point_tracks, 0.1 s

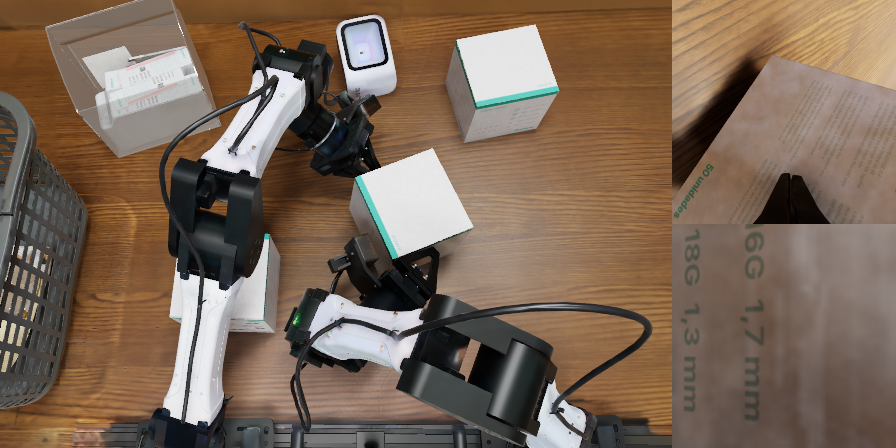R 127 59 833, 62 -57 54, 34 -43 -84, 60. L 64 -78 889, 73 51 46, 61 -19 -77, 0. Camera 915, -4 -33 -94
0: (375.3, 317.8, 0.768)
1: (410.4, 273.7, 0.867)
2: (435.9, 253.5, 0.800)
10: (319.9, 129.5, 0.833)
11: (381.0, 172.8, 0.881)
12: (372.5, 176.0, 0.896)

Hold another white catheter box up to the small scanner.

0: (359.7, 314.0, 0.782)
1: (390.4, 259.2, 0.874)
2: (415.0, 243.7, 0.804)
10: (337.4, 157.3, 0.857)
11: (399.6, 201.6, 0.885)
12: (391.7, 206.1, 0.900)
